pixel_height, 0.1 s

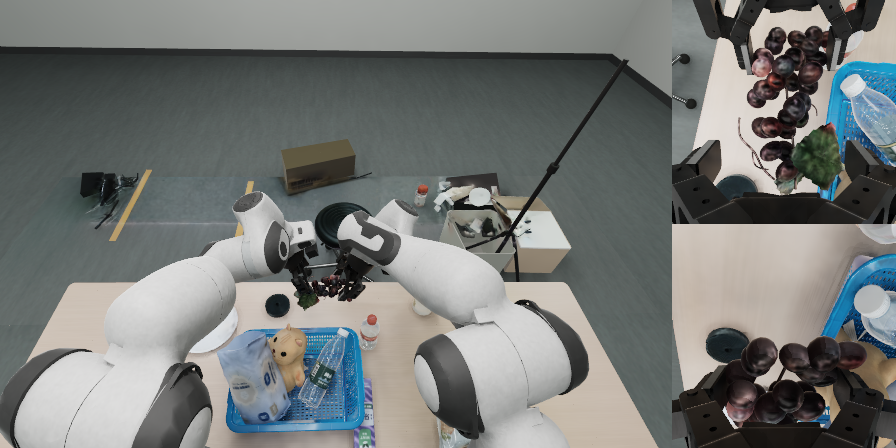R 29 886 572, -47 87 -13, 24 -1 -97, 70. L -59 828 562, 35 94 6, 19 -1 -98, 85. Camera 1110, 2 73 68, 100 -2 0

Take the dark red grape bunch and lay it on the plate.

R337286224500500501470 L310276282501499498500
